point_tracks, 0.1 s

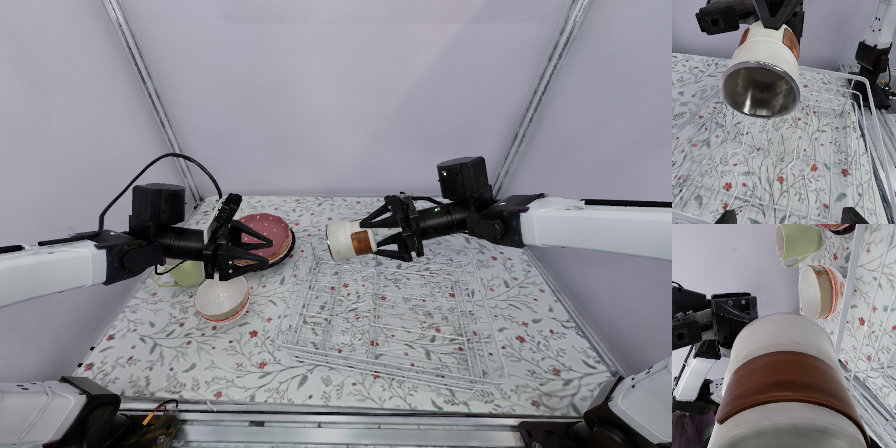R 66 24 494, -95 23 19, 30 76 58, 65. L -135 53 480, 98 13 17, 7 56 -82, 51. Camera 579, -1 -77 -64
0: (434.9, 222.0, 0.471)
1: (365.4, 219.8, 0.469)
2: (375.3, 252.1, 0.518)
10: (194.4, 244.9, 0.460)
11: (260.2, 265.5, 0.451)
12: (266.3, 240.4, 0.510)

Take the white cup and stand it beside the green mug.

0: (425.9, 219.5, 0.469)
1: (359.1, 216.0, 0.464)
2: (360.4, 233.7, 0.492)
10: (201.0, 241.3, 0.454)
11: (266.8, 257.2, 0.434)
12: (273.3, 230.1, 0.491)
